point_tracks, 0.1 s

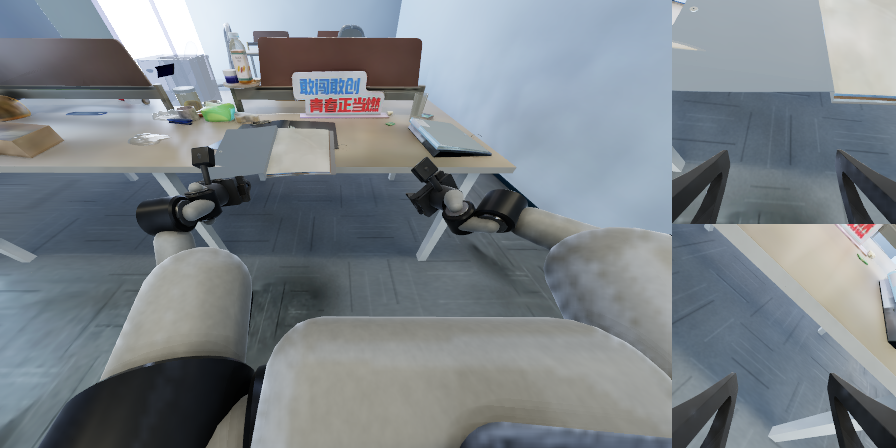R 241 -105 556, -22 -39 89, 74 -66 -11, 61. L -294 -109 550, 1 -39 92, 99 -11 -6, 75. Base. Camera 343, 0 -69 -72
0: (448.0, 199.6, 0.449)
1: (406.7, 197.7, 0.560)
2: (428.3, 179.0, 0.552)
10: (209.9, 197.6, 0.439)
11: (251.2, 184.7, 0.547)
12: (220.0, 188.7, 0.552)
base: (0.000, 0.000, 0.000)

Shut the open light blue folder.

0: (449.8, 190.7, 0.432)
1: (407.4, 188.8, 0.543)
2: (429.3, 168.5, 0.530)
10: (188.8, 191.2, 0.422)
11: (234.5, 175.6, 0.525)
12: (203.6, 181.6, 0.533)
base: (0.000, 0.000, 0.001)
